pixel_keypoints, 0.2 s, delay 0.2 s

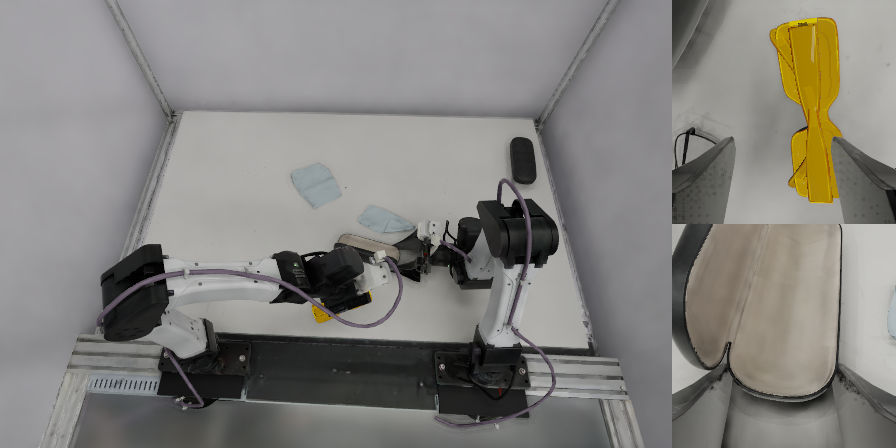R 148 83 1035, -98 -7 20, 16 -86 49, 60. L 15 148 931, 48 14 86, 28 91 -30, 59. Camera 960, -2 -49 -87

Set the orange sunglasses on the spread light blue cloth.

R607558501557570504560531501 L477596502514624493500582502
